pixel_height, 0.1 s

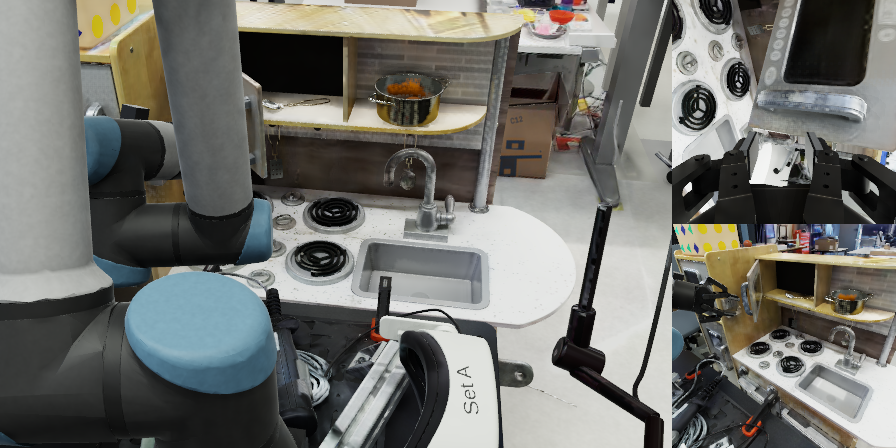R -153 462 868, 44 43 79, 20 -90 38, 39. Camera 786, 0 56 83, 100 0 0

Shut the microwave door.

R225148325501506500500
